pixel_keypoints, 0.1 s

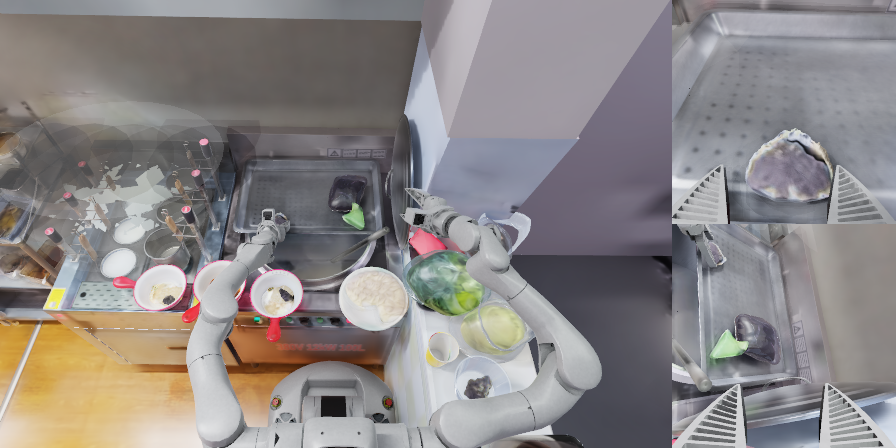R 220 -65 1268, -34 -30 89, 15 -95 -26, 70. L -242 -1 1644, -2 -23 97, 100 -2 2, 92. Camera 1429, 2 -57 -82

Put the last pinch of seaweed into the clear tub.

R591484500568491501573445499 L430510499451499498420498499
